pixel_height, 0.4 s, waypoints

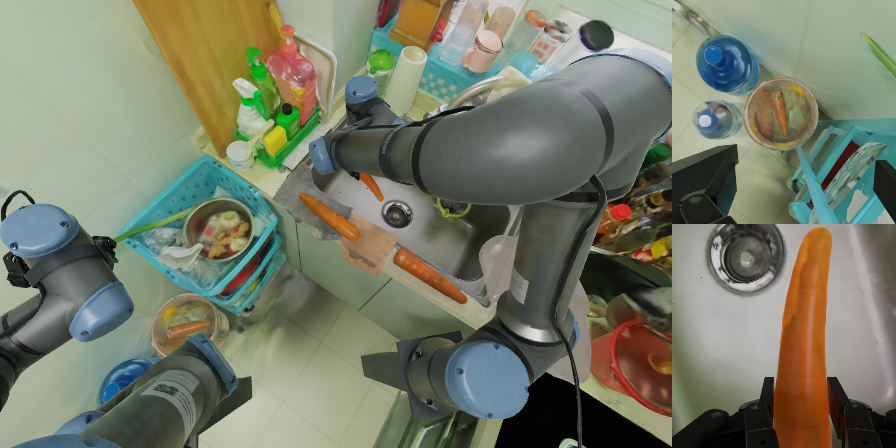R 142 796 533, 16 98 -7, -76 7 -65, 38. L -453 697 151, -28 96 -2, -7 0 100, 88. Camera 759, 7 91 40, 100 -8 0

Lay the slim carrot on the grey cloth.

R334172070500472501462 L108282062
